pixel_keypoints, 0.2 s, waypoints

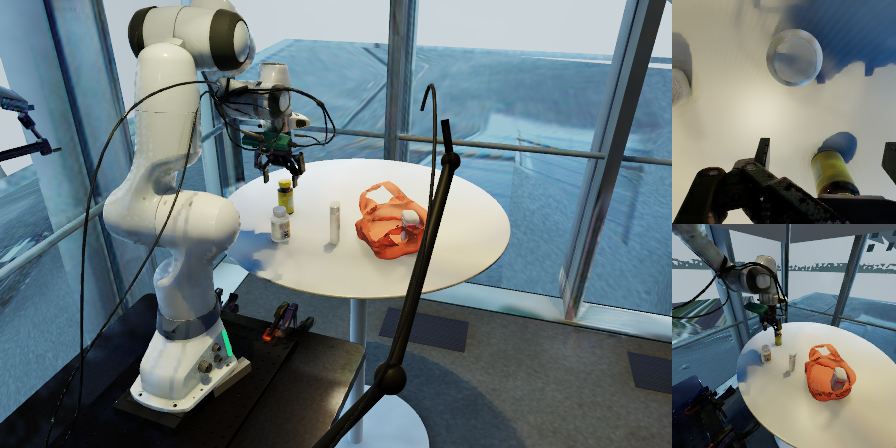R -160 -113 1555, 1 88 47, -93 -17 32, 88. Camera 782, -1 -88 -48

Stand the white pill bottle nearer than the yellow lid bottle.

R442390482460454484430446483
